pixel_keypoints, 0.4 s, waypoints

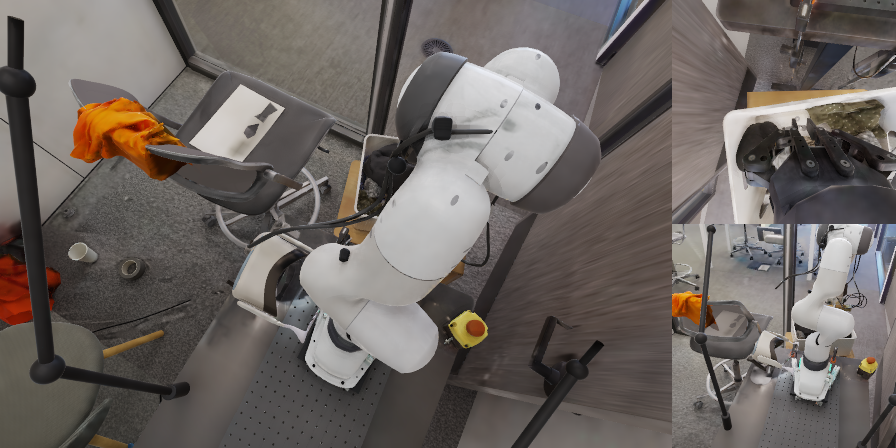R 284 -45 1029, -8 65 76, -96 -26 13, 23. Camera 1165, 0 -36 -93

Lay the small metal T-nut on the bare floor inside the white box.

R602461607594502598589499596
